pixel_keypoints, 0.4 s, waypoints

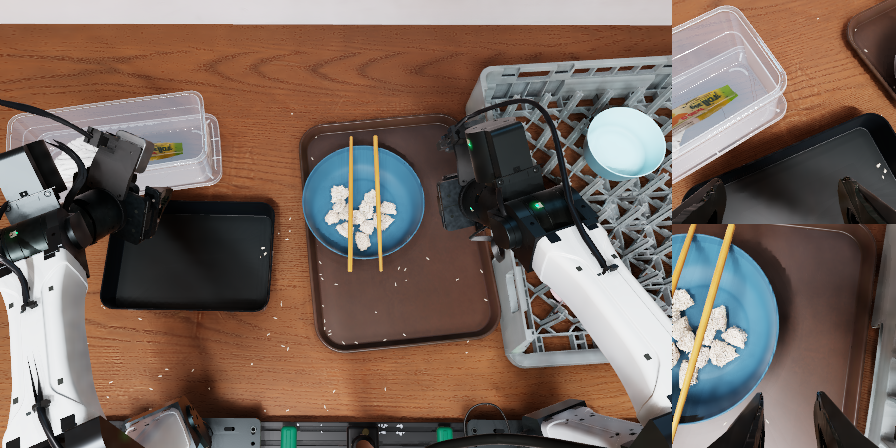R 170 -48 808, -17 -18 97, 97 -23 12, 22. L -257 -49 775, 29 -35 89, 91 38 -15, 53. Camera 914, 0 -34 -94

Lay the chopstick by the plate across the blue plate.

R665476487613457488640446487 L256491500336460500293434500
